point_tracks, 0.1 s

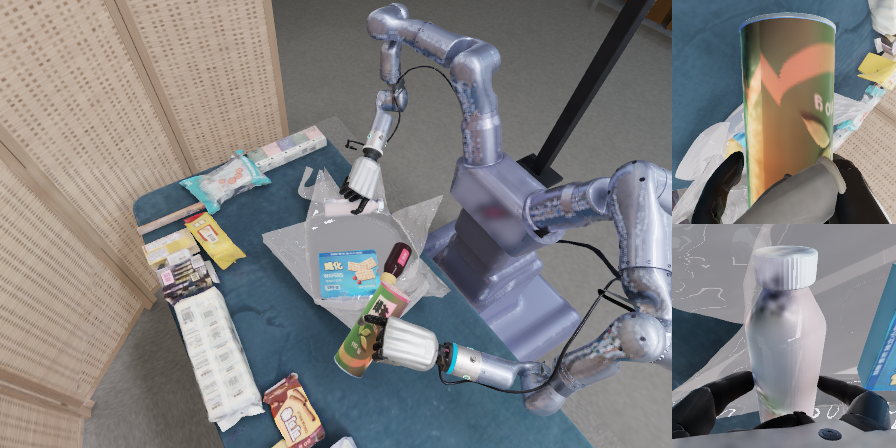R 46 -59 1131, -25 58 78, 8 81 -58, 48, tips -16 95 120, -36 136 139, -36 84 91, -54 79 83, -68 78 71. L 86 228 828, -37 -12 92, -80 -47 -38, 68, tips 19 87 129, 32 145 143, 30 73 86, 44 80 72, 60 82 59. Camera 1007, 0 -58 -82
0: (365.0, 175.6, 1.037)
1: (351.0, 194.6, 1.150)
2: (353.3, 213.0, 1.111)
3: (-0.016, 0.095, 0.120)
4: (-0.036, 0.136, 0.139)
5: (-0.036, 0.084, 0.091)
6: (-0.054, 0.079, 0.083)
7: (-0.068, 0.078, 0.071)
10: (407.4, 356.5, 0.717)
11: (360.5, 324.6, 0.811)
12: (392.0, 339.5, 0.845)
13: (0.019, 0.087, 0.129)
14: (0.032, 0.145, 0.143)
15: (0.030, 0.073, 0.086)
16: (0.044, 0.080, 0.072)
17: (0.060, 0.082, 0.059)

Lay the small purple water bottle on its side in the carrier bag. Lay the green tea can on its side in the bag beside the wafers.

0: (368.9, 183.7, 1.059)
1: (355.7, 207.8, 1.158)
2: (356.5, 213.2, 1.147)
3: (-0.016, 0.095, 0.121)
10: (400.9, 343.5, 0.721)
11: (365.8, 318.9, 0.827)
12: (380.9, 328.8, 0.840)
